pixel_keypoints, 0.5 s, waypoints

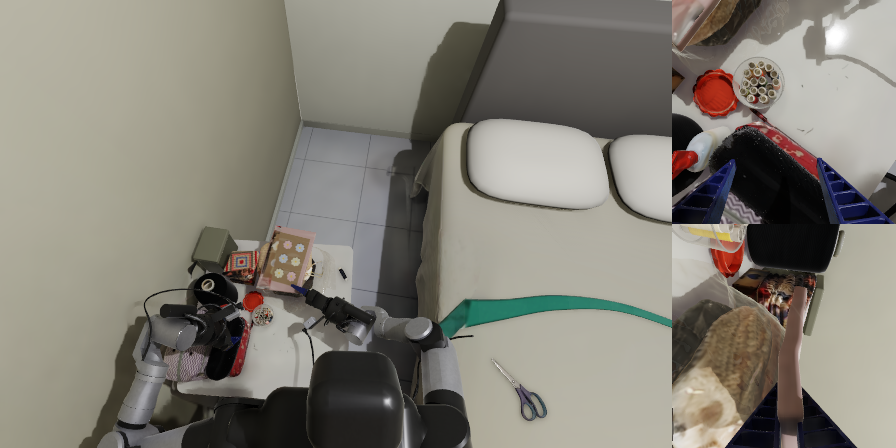R -154 229 1238, -88 -31 36, -24 -35 -91, 12. L -336 345 1124, 37 22 90, 53 75 -40, 69. Camera 1328, -2 -46 -89

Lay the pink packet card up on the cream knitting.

R486613501462596512455591489 L374657500404671502395640499
